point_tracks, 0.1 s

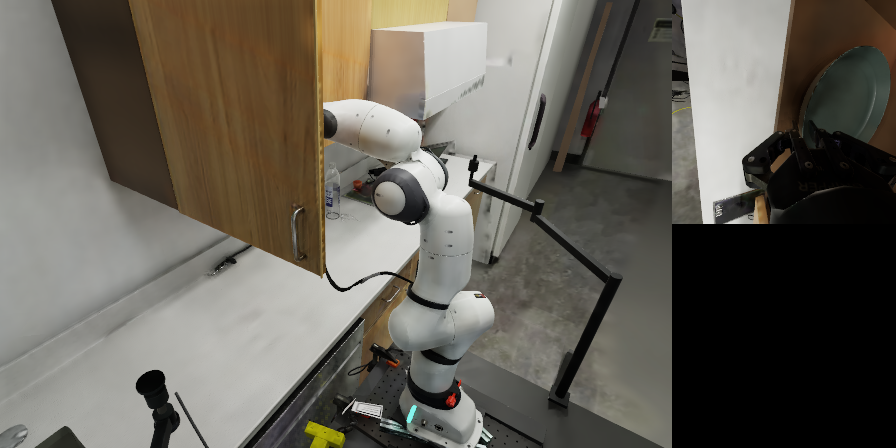R -288 -186 1129, -37 69 62, -83 -55 12, 23. Camera 1145, 0 -86 -51
0: (248.8, 127.5, 1.055)
1: (245.6, 165.6, 1.126)
2: (234.0, 157.9, 1.131)

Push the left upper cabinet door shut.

0: (249.6, 126.6, 1.053)
1: (246.9, 165.2, 1.124)
2: (234.0, 156.6, 1.130)
